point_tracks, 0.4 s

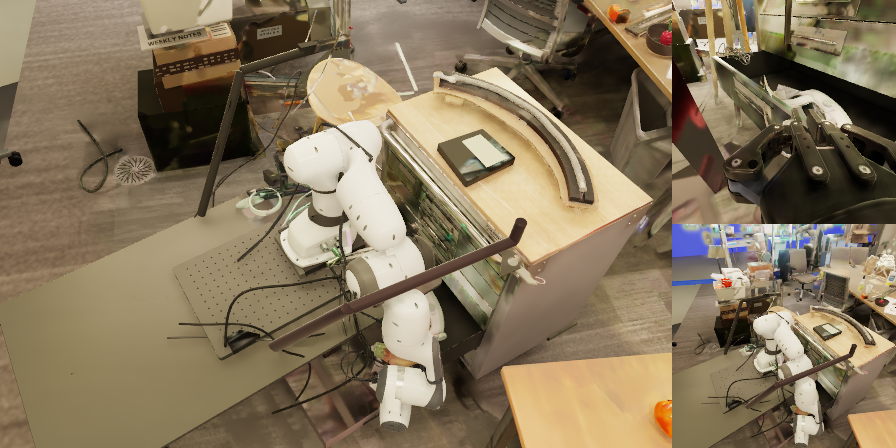R 206 342 1816, 13 -60 79, 99 11 -8, 17. Camera 1239, 0 -62 -78
0: (399.3, 362.3, 1.722)
1: (395.2, 331.5, 1.818)
2: (406.8, 333.0, 1.815)

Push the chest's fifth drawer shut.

0: (381.3, 367.3, 1.745)
1: (388.3, 341.8, 1.847)
2: (394.3, 343.9, 1.843)
